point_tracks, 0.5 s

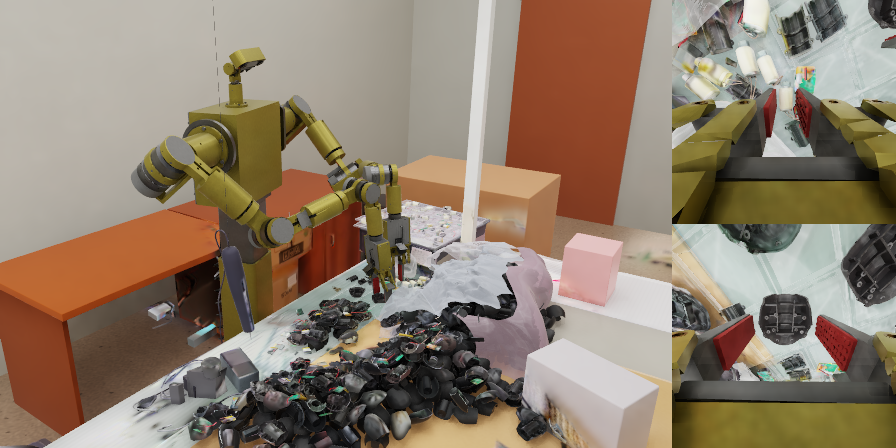R 146 226 1870, 13 91 39, -43 -31 85, 67. L 203 177 1986, 6 97 22, -91 14 -39, 21. Camera 874, 0 -94 -34
0: (378.8, 262.2, 1.822)
1: (389.6, 301.9, 1.833)
2: (375.9, 290.5, 1.907)
10: (395.7, 242.2, 1.961)
11: (391.6, 278.2, 1.978)
12: (402.3, 276.0, 1.994)

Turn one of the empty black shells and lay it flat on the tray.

0: (378.4, 262.0, 1.823)
1: (388.9, 301.4, 1.835)
2: (376.4, 290.8, 1.904)
10: (395.5, 242.3, 1.960)
11: (391.5, 278.3, 1.978)
12: (402.0, 276.2, 1.994)
